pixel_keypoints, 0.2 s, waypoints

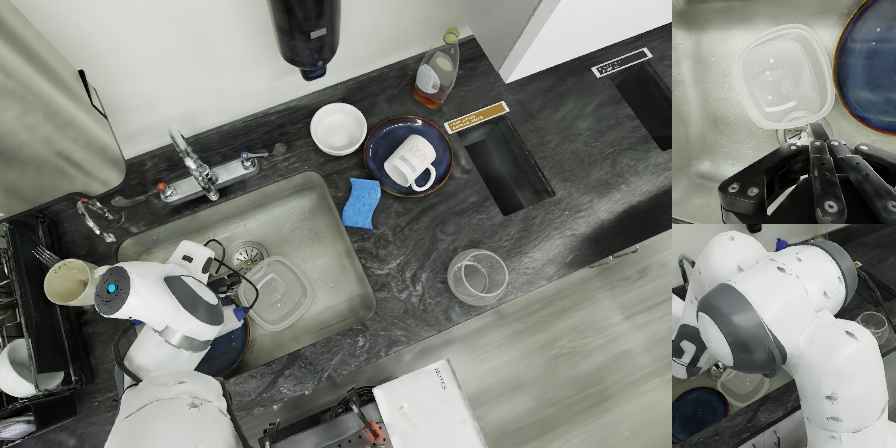R -235 146 866, 23 15 96, -90 42 15, 0. Camera 884, 0 -28 -96

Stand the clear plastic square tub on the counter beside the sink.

R360601525395597521386604522
